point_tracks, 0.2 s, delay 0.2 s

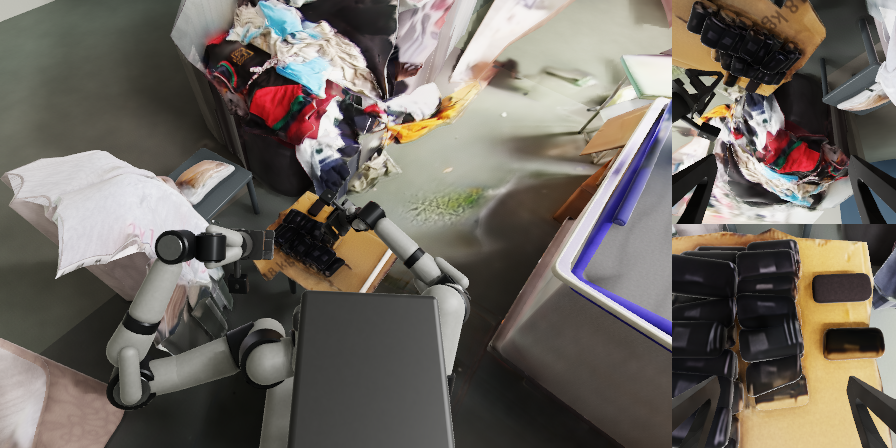R -13 -5 1275, -50 14 85, 57 -68 45, 89. L -208 44 944, 4 -1 100, -100 -4 4, 89. Camera 1186, 2 -55 -83
0: (351.6, 216.5, 1.172)
1: (322.3, 233.8, 1.250)
2: (341.4, 211.3, 1.299)
10: (235.9, 245.5, 0.824)
11: (228.6, 241.0, 0.947)
12: (273.0, 243.2, 0.942)

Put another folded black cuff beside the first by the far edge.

0: (347.4, 244.9, 1.144)
1: (318.0, 261.2, 1.222)
2: (338.2, 237.3, 1.272)
10: (235.9, 245.5, 0.824)
11: (228.7, 241.1, 0.947)
12: (272.9, 243.2, 0.942)
